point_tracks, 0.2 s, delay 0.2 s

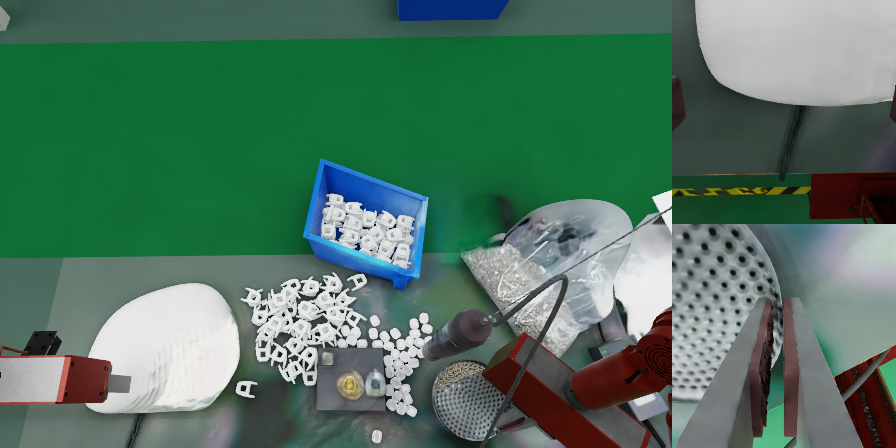R 242 283 633, -17 56 81, 74 62 -26, 4. L -322 206 570, 4 36 93, 100 -3 -4, 94. Camera 739, -1 -38 -92
0: (554.3, 403.9, 0.536)
1: (499.1, 417.0, 0.637)
2: (513.4, 429.4, 0.630)
10: (18.2, 381.9, 0.459)
11: (128.3, 384.3, 0.568)
12: (41.2, 385.5, 0.573)

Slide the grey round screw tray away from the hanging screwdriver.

0: (602.8, 390.5, 0.540)
1: (547.5, 412.7, 0.637)
2: (561.4, 418.9, 0.634)
10: (16.4, 380.7, 0.457)
11: (127.1, 383.3, 0.567)
12: (39.8, 384.6, 0.571)
